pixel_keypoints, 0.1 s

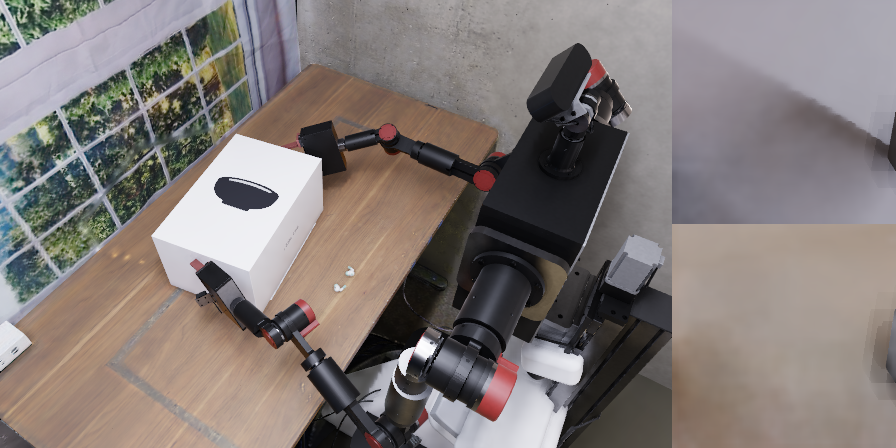R -142 -177 1525, -96 21 20, 29 71 64, 63. L -306 116 1275, -63 -35 70, -31 -71 -63, 62. Camera 1190, 0 -65 -76

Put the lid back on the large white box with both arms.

R490388503445386505454418501 L391611498358561499373593496
